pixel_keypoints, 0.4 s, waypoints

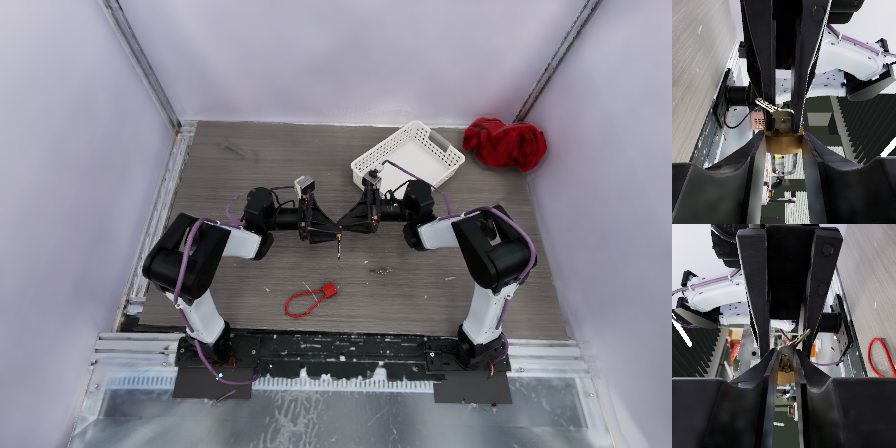R 14 -4 865, -100 -1 -1, -2 43 90, 14. L 1 17 854, 100 -1 3, 2 -50 -87, 30. Camera 933, 1 -48 -88

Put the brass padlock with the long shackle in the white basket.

R556491508507481521507487506 L450513499501510513500516483
